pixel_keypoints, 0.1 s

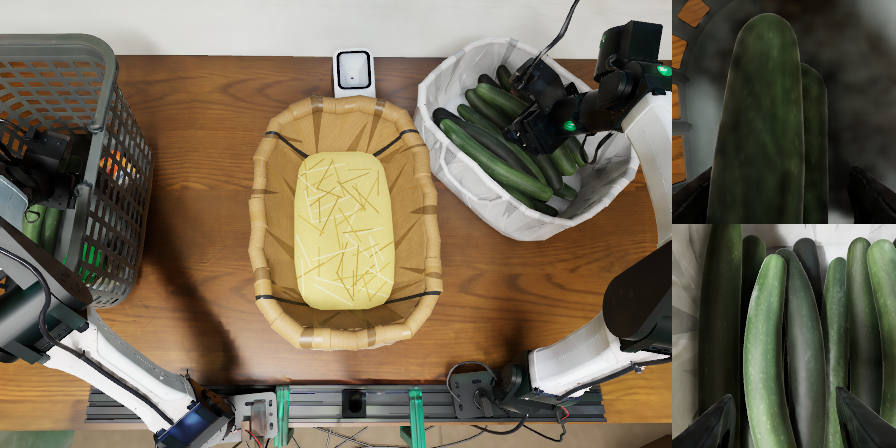R 312 -166 696, -31 -8 95, 73 -66 18, 46. L -544 -85 795, -21 -21 95, 93 25 27, 61. Camera 789, 2 -33 -94

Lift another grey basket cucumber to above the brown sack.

R749332466671371470697332472 L189441493245436494195419491
